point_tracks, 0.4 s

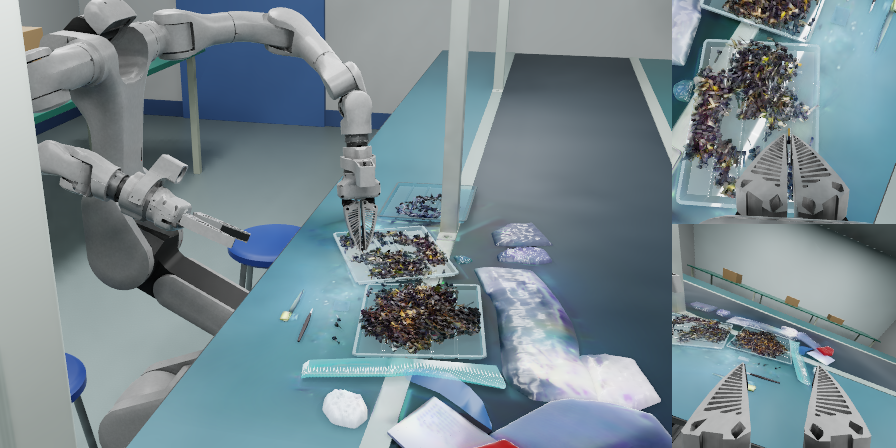R -191 29 1634, 91 40 -8, -11 5 -99, 119. L 63 51 2044, 5 99 13, -98 8 -19, 7. Camera 805, 0 -93 -36
0: (181.4, 214.2, 1.644)
1: (245.0, 236.6, 1.703)
2: (228.4, 241.7, 1.565)
10: (359.7, 195.6, 2.028)
11: (356.8, 245.4, 2.041)
12: (367.5, 244.5, 2.046)

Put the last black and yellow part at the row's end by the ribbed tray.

10: (359.5, 183.6, 2.018)
11: (357.9, 233.6, 2.031)
12: (366.0, 233.0, 2.035)
